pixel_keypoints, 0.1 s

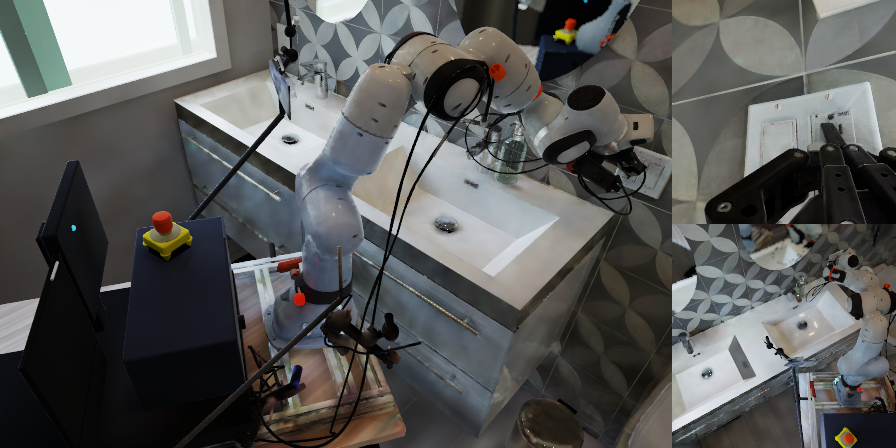R 740 -130 1224, 66 39 64, -37 -57 73, 0. Camera 802, 0 -78 -62

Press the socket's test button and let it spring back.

R780387505797425503788417507
